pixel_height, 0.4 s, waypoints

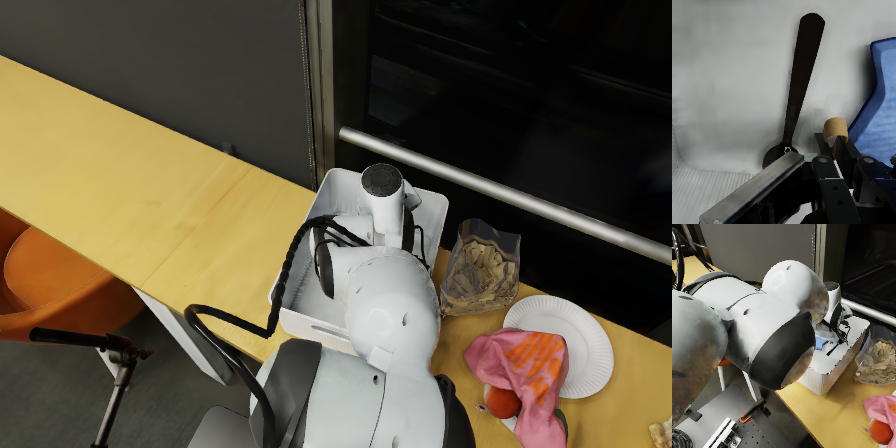R 95 879 583, 6 96 28, -97 0 22, 13. Camera 918, -1 81 58, 100 1 0

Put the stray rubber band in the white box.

R380233050503500499488
